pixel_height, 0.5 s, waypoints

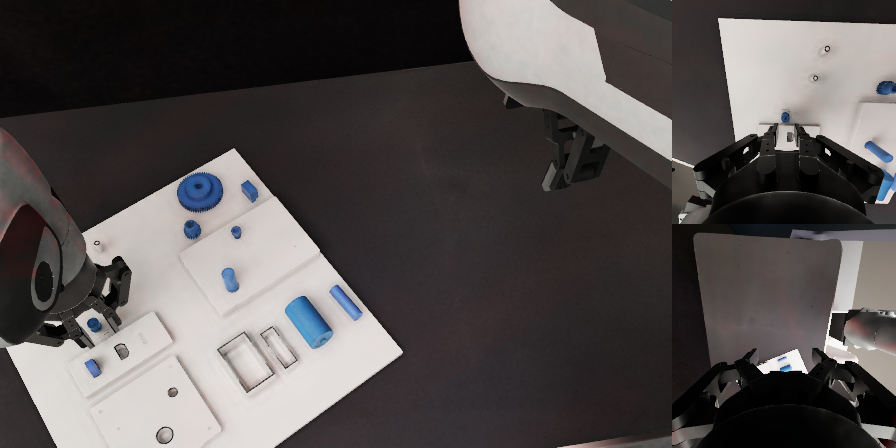R 173 482 381, 1 100 3, 23 2 -97, 85. L -283 750 318, 5 100 -4, 79 -1 61, 26. Camera 797, 0 85 52, 100 0 0

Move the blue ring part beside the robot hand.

L140242089505501506508
